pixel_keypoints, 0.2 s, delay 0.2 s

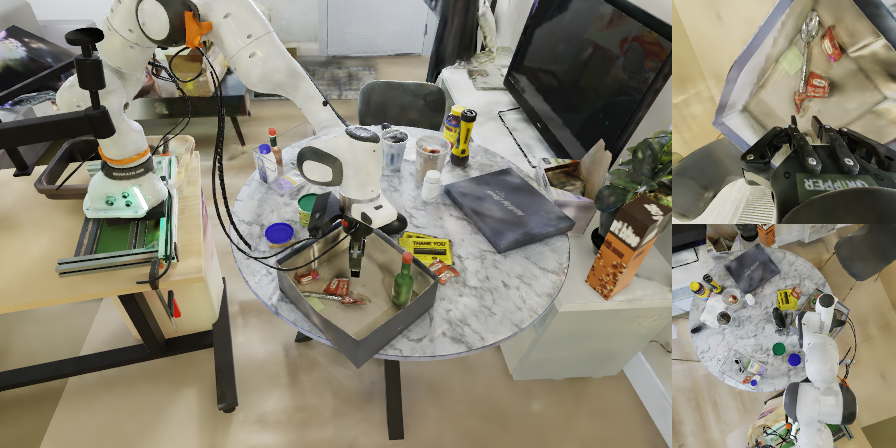R 48 106 1029, -2 83 56, 13 -55 82, 32. Camera 907, -1 -73 -68

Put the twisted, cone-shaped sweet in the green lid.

R526539523523603532524583524
